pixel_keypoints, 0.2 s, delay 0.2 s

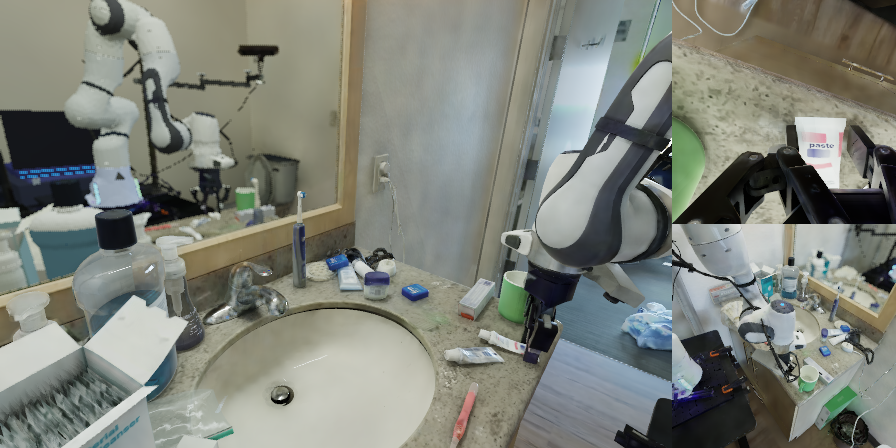R 342 220 612, -4 94 34, -39 29 -87, 43. Camera 409, 4 -94 -33

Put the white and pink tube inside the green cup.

R709596500691669500694701500
